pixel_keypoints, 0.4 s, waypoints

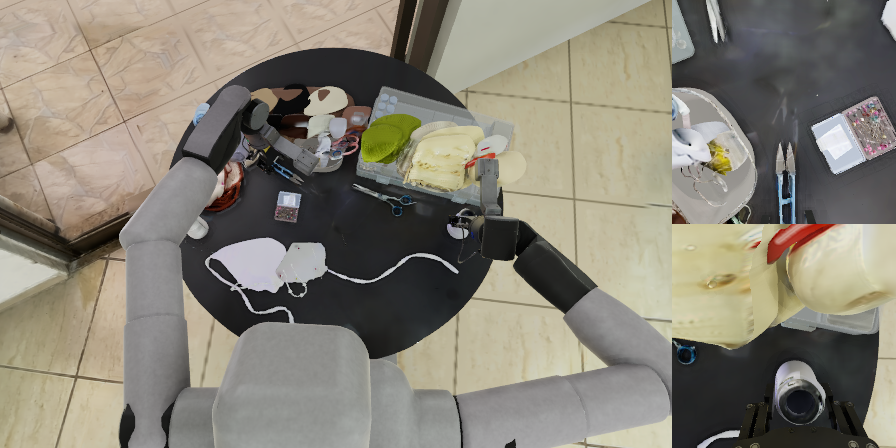R 305 -10 1115, 3 -11 99, 100 9 -1, 44. L -149 -153 1207, 13 29 95, -55 82 -17, 34. Camera 1147, 1 -30 -95

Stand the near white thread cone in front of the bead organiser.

R643502500618492500639496500 L432387521439428519449407518
